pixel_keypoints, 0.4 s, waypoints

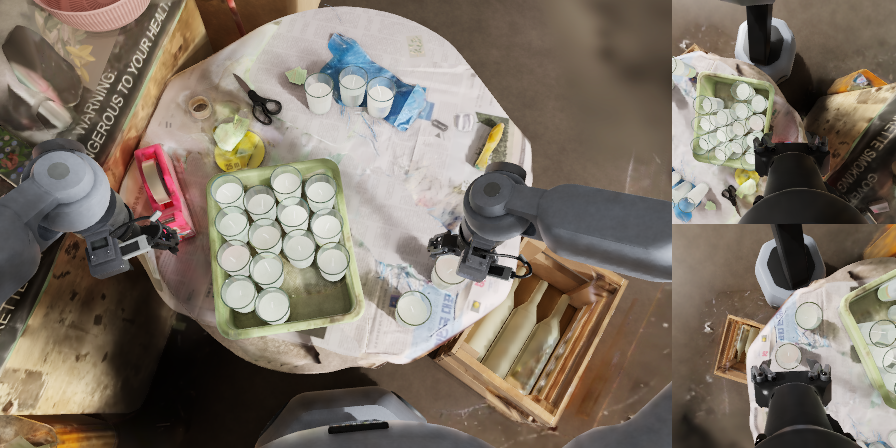R 233 78 963, 0 35 94, -95 -28 11, 83. L -320 63 860, 0 36 93, -94 32 -12, 77. Camera 1038, 0 -35 -94

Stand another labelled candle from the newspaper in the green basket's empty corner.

R630537522639575520592553519 L292520500293566501345541500
